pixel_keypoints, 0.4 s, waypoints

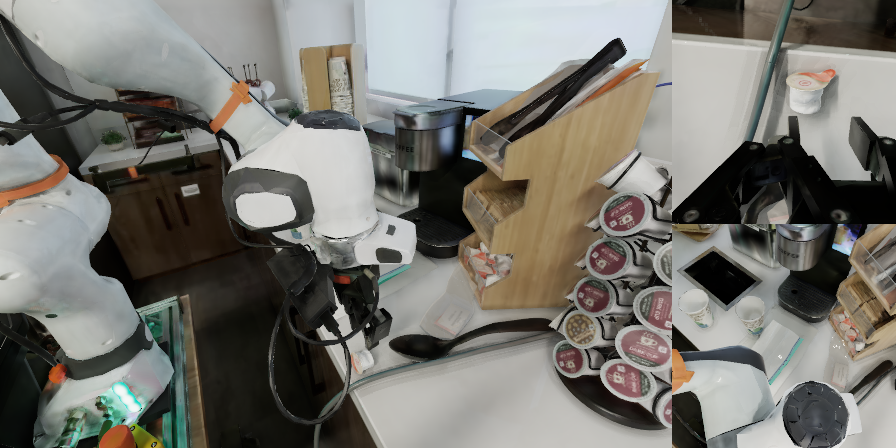R 46 174 528, 17 84 52, -47 -40 79, 42. Camera 477, -9 -87 -49

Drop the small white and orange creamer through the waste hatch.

R519623528540722522518680527
